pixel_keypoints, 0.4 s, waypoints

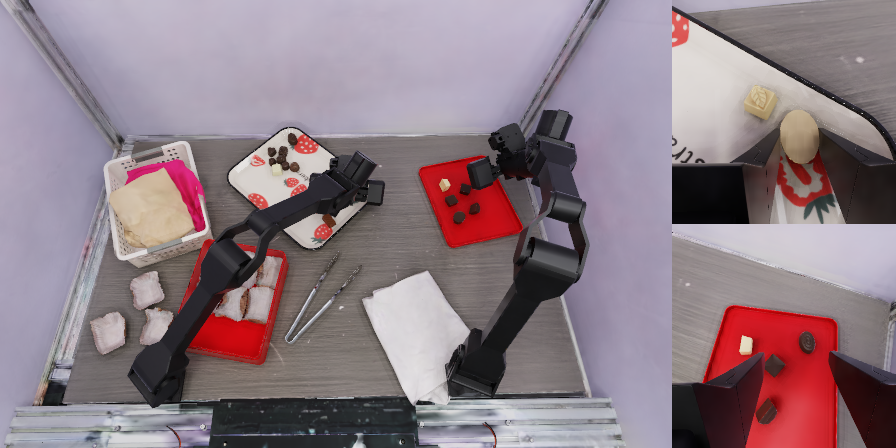R 370 -144 975, -20 -15 97, 93 -35 14, 50. L 36 -101 1081, 13 -22 97, 99 13 -11, 24. Camera 920, 0 -48 -88

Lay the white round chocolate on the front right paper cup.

R685411500641417501665405500 L496442434508435443495433441
